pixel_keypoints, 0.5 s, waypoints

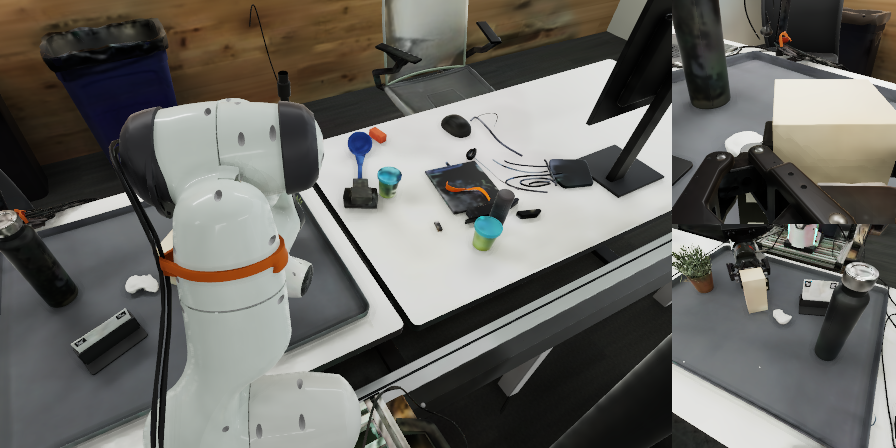R -374 63 1018, -93 -16 34, 35 -68 64, 71. Camera 892, 0 -68 -73

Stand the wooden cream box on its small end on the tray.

R385557500338553514350531488
